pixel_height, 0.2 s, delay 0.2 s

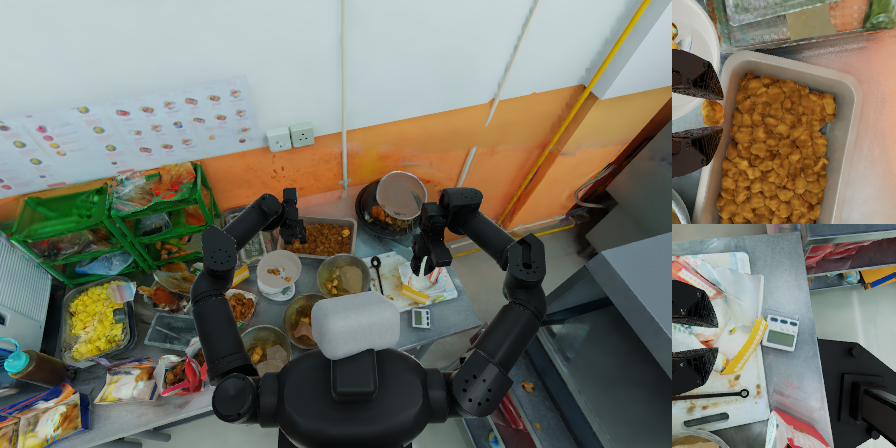R 277 1073 531, 2 97 -22, -99 0 -12, 19. L -159 1154 700, 0 98 20, 100 -1 7, 25. Camera 1268, -1 83 56, 100 1 0

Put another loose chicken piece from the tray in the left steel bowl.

R421273194500500500501 L283266140489459494495
